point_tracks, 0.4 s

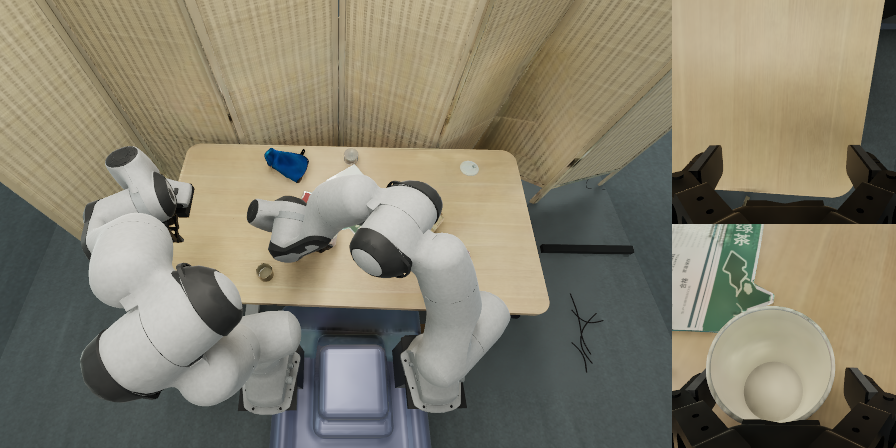R -33 41 1229, 62 24 75, 26 84 -48, 85. L -458 7 1041, 2 47 88, 3 88 -47, 85. Camera 1173, -1 -47 -88
0: (303.0, 227.8, 1.139)
1: (323.0, 223.2, 1.254)
2: (330.2, 248.5, 1.204)
10: (164.7, 205.7, 0.935)
11: (179.5, 242.3, 1.016)
12: (185.8, 211.1, 1.066)

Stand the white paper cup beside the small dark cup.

0: (303.0, 227.8, 1.150)
1: (323.2, 225.0, 1.260)
2: (328.8, 245.9, 1.221)
10: (164.6, 205.6, 0.935)
11: (179.5, 242.2, 1.016)
12: (185.8, 211.1, 1.066)
